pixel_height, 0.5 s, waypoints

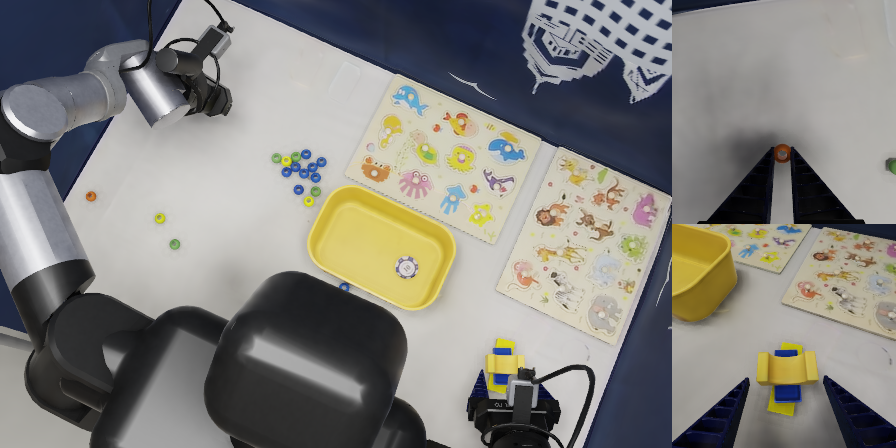R 279 1338 86, 3 63 78, 100 0 -3, 76. L -212 1342 584, 24 90 37, 84 0 -55, 18. Camera 1397, 0 97 25, 100 0 0

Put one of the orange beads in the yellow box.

R509378074500500500501 L237103095496501502485
